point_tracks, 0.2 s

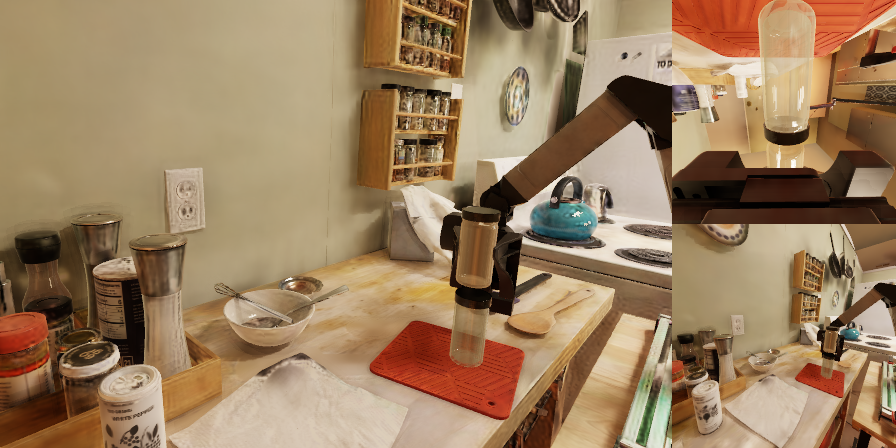R 193 32 557, -52 25 -82, 85 14 -50, 44. Camera 336, 3 -97 -23
0: (493.4, 225.1, 0.655)
1: (452.7, 243.4, 0.573)
2: (500.5, 251.2, 0.541)

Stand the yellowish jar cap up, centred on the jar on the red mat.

0: (494.9, 234.5, 0.660)
1: (469.2, 257.5, 0.568)
2: (483.9, 260.1, 0.558)
